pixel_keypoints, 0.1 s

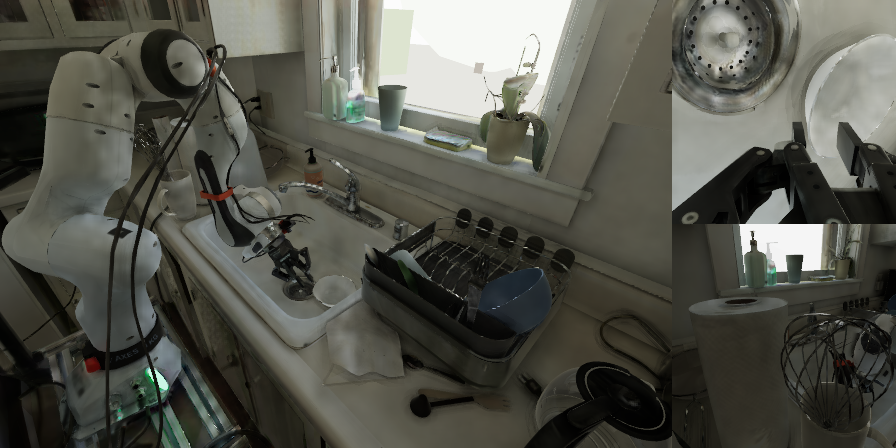R -93 174 1013, 58 77 27, 81 -54 -21, 26. Camera 577, -1 -84 -54

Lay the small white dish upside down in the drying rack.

R452554510468602511483589509
